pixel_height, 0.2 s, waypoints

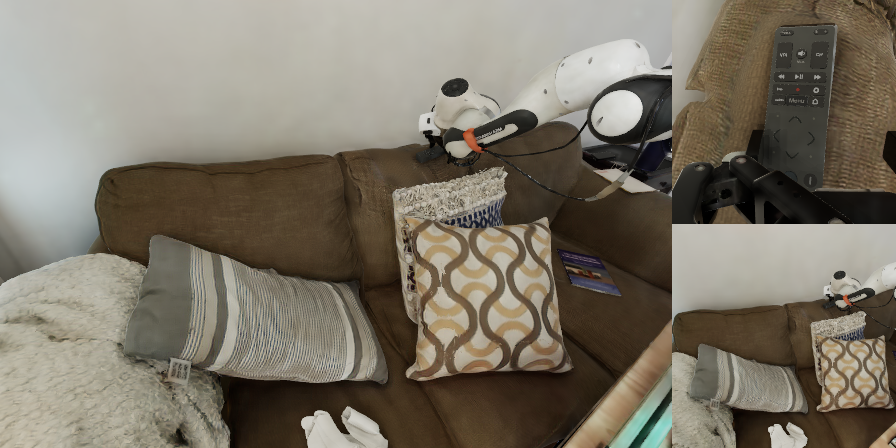R 415 411 1088, 25 78 58, 61 34 -71, 87. Camera 947, 3 57 82, 100 -5 0

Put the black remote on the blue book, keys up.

R438156527501499500501
